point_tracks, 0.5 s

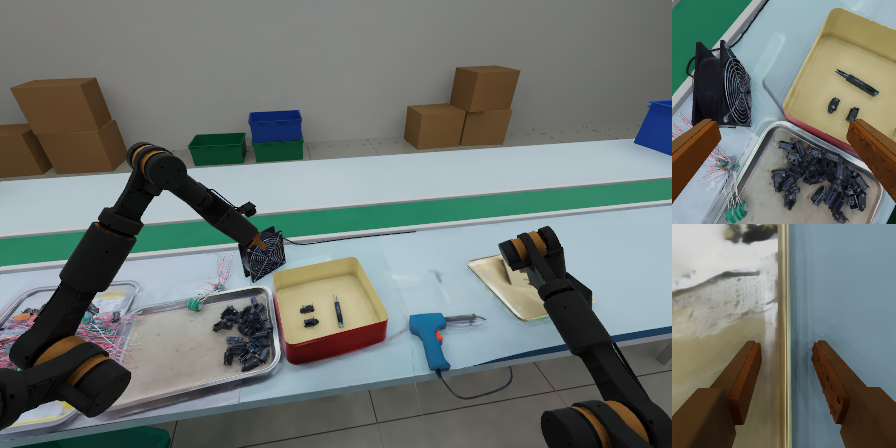R 551 210 785, 49 65 58, 26 53 -81, 28. L -190 30 724, 40 48 78, 69 41 -60, 72. Base. Camera 628, 0 -83 -55
0: (556.2, 283.0, 0.715)
1: (552.5, 302.3, 0.805)
2: (568.8, 316.9, 0.766)
10: (215.4, 210.0, 0.630)
11: (263.2, 246.2, 0.697)
12: (241.6, 228.6, 0.751)
base: (0.000, 0.000, 0.000)

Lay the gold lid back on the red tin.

0: (556.2, 282.8, 0.715)
1: (557.1, 306.3, 0.793)
2: (563.9, 312.3, 0.777)
10: (215.2, 210.0, 0.630)
11: (263.2, 246.3, 0.696)
12: (241.5, 228.7, 0.751)
